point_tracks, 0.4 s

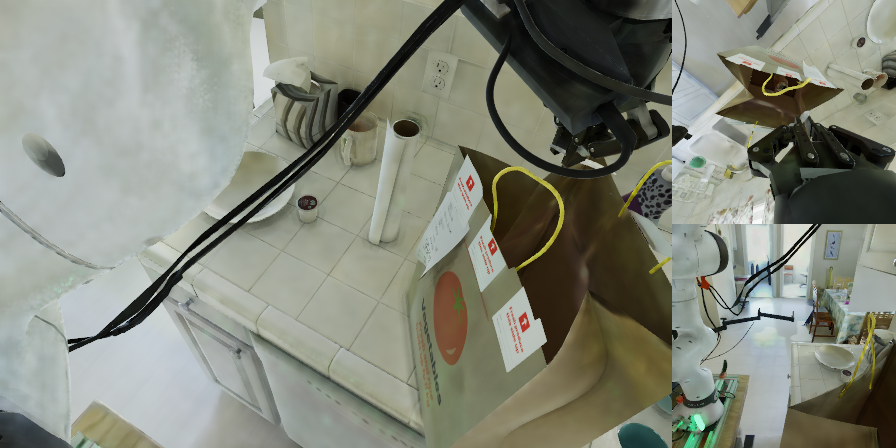R 222 -72 437, 16 50 85, -36 -77 53, 14. Camera 762, 0 -62 -78
0: (615.1, 41.7, 0.335)
1: (582.3, 160.7, 0.428)
2: (559.5, 135.8, 0.446)

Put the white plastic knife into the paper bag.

0: (617.3, 82.0, 0.371)
1: (566.1, 185.2, 0.465)
2: (554.1, 171.2, 0.476)
